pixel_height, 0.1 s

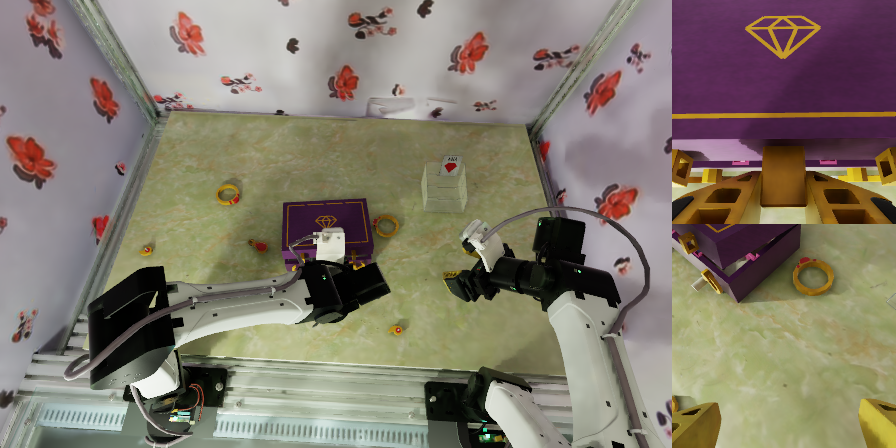R 250 635 250, -52 72 47, 68 1 74, 68. L -8 692 275, -4 70 72, 100 0 5, 20. Camera 784, 1 88 47, 100 -1 0

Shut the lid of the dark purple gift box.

R459263150 L329268064497499500498
